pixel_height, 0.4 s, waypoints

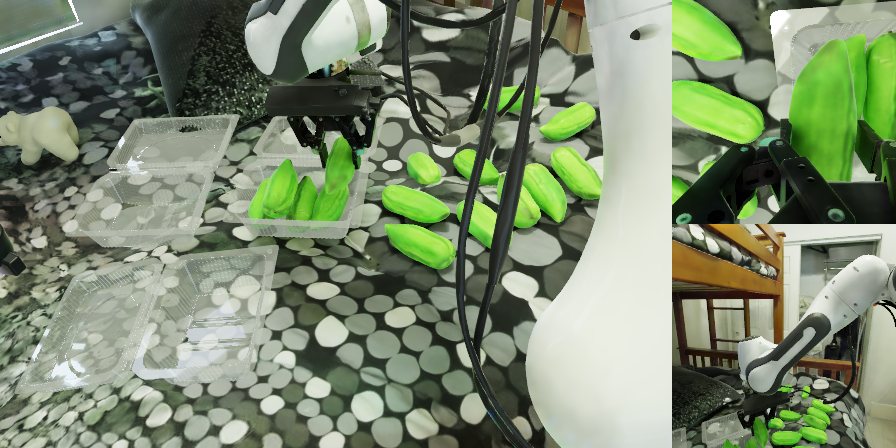R -51 603 813, 7 100 -2, -97 7 25, 49. Camera 724, -7 67 74, 100 10 0

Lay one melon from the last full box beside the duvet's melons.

R423124123506534510460
